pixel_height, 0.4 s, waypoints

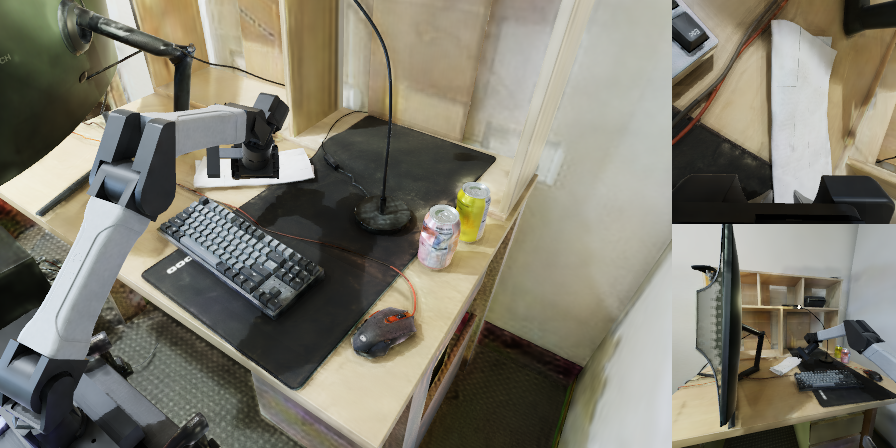R -148 569 854, -22 77 59, -8 -62 78, 24. Camera 628, 0 65 76, 100 0 0

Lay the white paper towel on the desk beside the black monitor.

R275188012499501500499
